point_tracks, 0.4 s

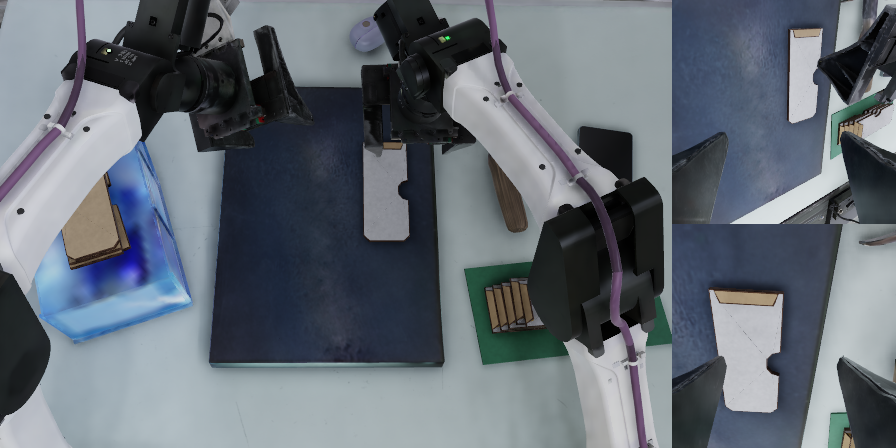R 100 -106 909, -3 7 100, 100 -3 3, 83. L -73 -118 814, 51 -8 86, 83 -23 -52, 84. Camera 880, 0 -39 -92
0: (426.4, 124.5, 0.790)
1: (373.0, 145.0, 0.908)
2: (451.0, 142.6, 0.911)
10: (205.5, 118.9, 0.711)
11: (309.4, 110.3, 0.787)
12: (240.9, 137.0, 0.840)

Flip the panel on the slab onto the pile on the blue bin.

0: (391.2, 134.5, 0.810)
1: (347.4, 156.9, 0.930)
2: (425.1, 158.0, 0.927)
10: (205.6, 118.7, 0.711)
11: (309.5, 110.1, 0.787)
12: (241.0, 136.9, 0.840)
